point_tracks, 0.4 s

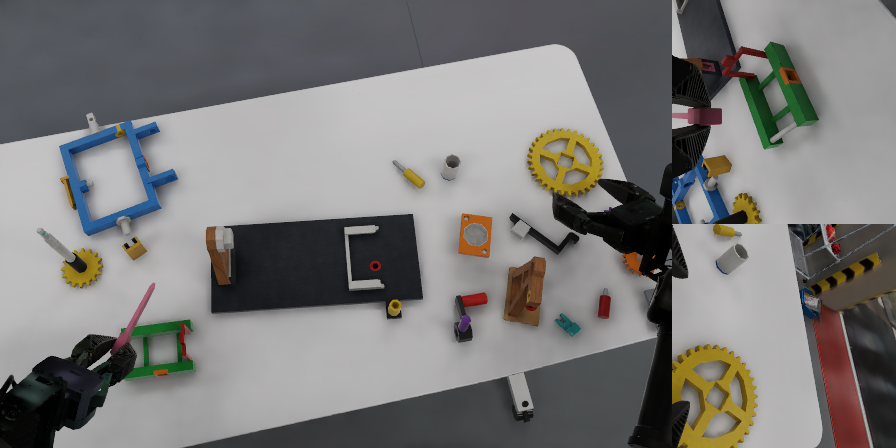R 381 -66 1124, -46 -49 74, 89 -23 39, 96. L -308 171 982, 20 -26 94, -93 -35 10, 14. Camera 1099, 0 -37 -93
0: (624.5, 219.9, 1.035)
1: (541.1, 191.5, 1.102)
2: (594.5, 176.8, 1.147)
10: (73.4, 384.4, 0.868)
11: (110.0, 339.3, 0.983)
12: (131.3, 348.1, 0.980)

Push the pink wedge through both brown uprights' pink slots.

10: (132.8, 397.2, 0.876)
11: (158.5, 349.1, 0.989)
12: (171.9, 352.0, 0.988)
